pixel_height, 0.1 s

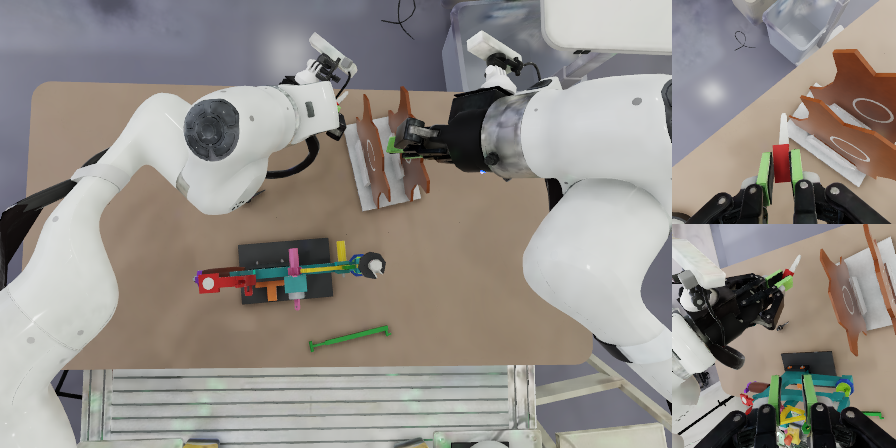R 133 646 160, -50 85 14, 85 52 -13, 18. L 36 815 270, 42 84 36, 80 -14 -59, 14. Camera 1020, 6 99 8, 100 -6 0

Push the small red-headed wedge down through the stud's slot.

R405143380502506512501 L330107239496504494486
